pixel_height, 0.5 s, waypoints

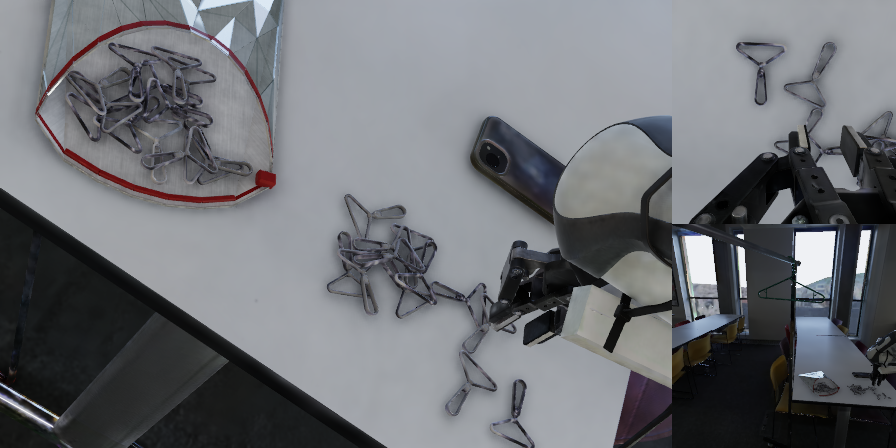R 512 622 353, 3 100 0, -98 3 22, 31. Camera 696, 41 76 50, 88 -47 0

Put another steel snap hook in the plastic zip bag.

R571353072500505503499
